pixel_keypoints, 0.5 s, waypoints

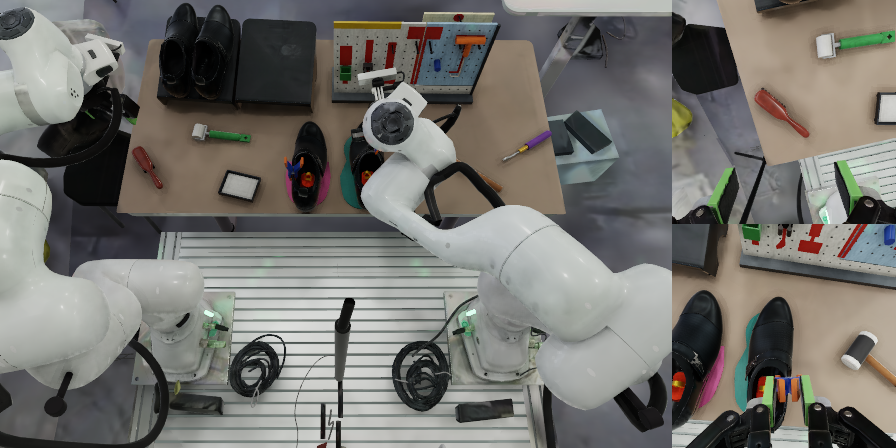R 102 -209 1103, 4 -14 99, 99 -15 -6, 20. L -497 -240 1091, 3 22 97, 99 16 -7, 81. Camera 1175, 0 -39 -92

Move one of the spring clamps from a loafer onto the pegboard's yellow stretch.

R561207430539249433545240439 L253303500303346500260337500
